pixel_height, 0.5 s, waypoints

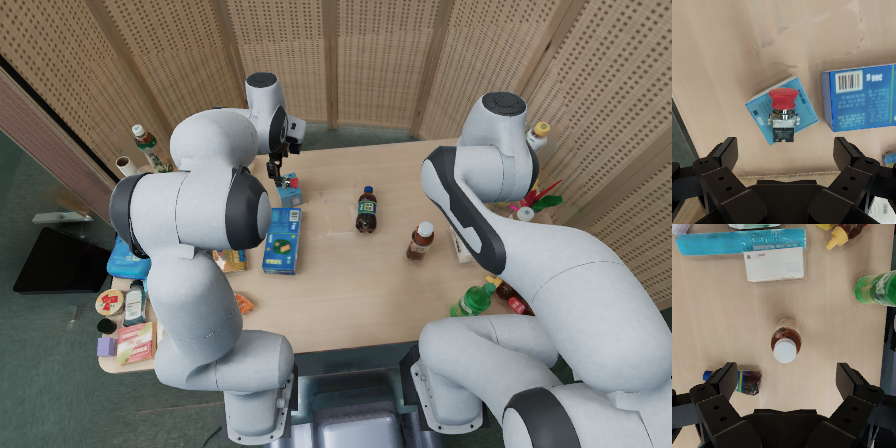R 264 784 471, 0 100 3, 5 3 -100, 85. L -177 935 690, -1 100 -1, -17 -1 -99, 85. Camera 1105, -1 88 47, 100 1 0

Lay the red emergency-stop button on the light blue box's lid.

done
